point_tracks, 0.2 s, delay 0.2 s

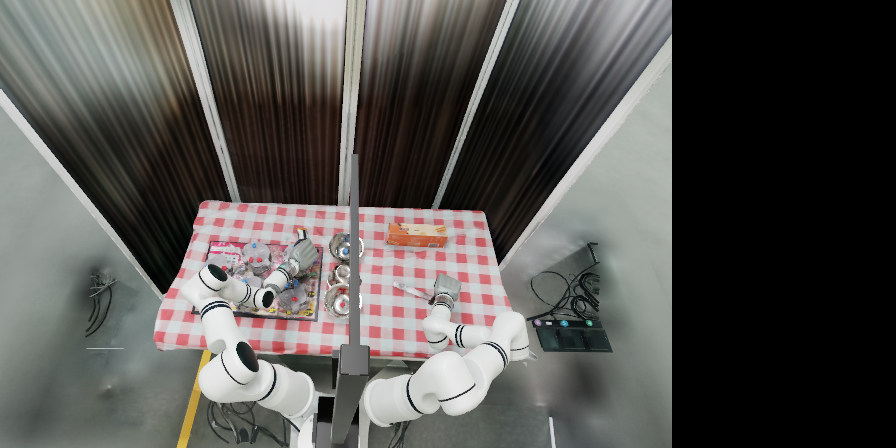R 342 246 1416, -44 32 84, 41 -76 51, 59, tips -27 89 124, -40 136 139, -35 88 77, -47 85 61, -66 89 51. L -130 123 1449, -26 29 92, 78 -50 38, 93, tips 9 76 135, 22 156 141, 29 86 94, 42 85 73, 60 88 60. Camera 1352, 2 -56 -83
0: (456.9, 287.5, 1.316)
1: (429.9, 303.6, 1.396)
2: (436.3, 284.7, 1.436)
3: (-0.027, 0.089, 0.124)
4: (-0.040, 0.136, 0.139)
5: (-0.035, 0.088, 0.077)
6: (-0.047, 0.085, 0.061)
7: (-0.066, 0.089, 0.051)
10: (306.2, 250.6, 1.339)
11: (312.4, 249.9, 1.471)
12: (286.8, 266.8, 1.428)
13: (0.009, 0.076, 0.135)
14: (0.022, 0.156, 0.141)
15: (0.029, 0.086, 0.094)
16: (0.042, 0.085, 0.073)
17: (0.060, 0.088, 0.060)

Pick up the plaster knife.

0: (456.9, 287.5, 1.316)
1: (430.0, 303.2, 1.397)
2: (436.1, 285.1, 1.435)
10: (306.3, 249.4, 1.337)
11: (309.9, 250.0, 1.464)
12: (289.8, 263.4, 1.432)
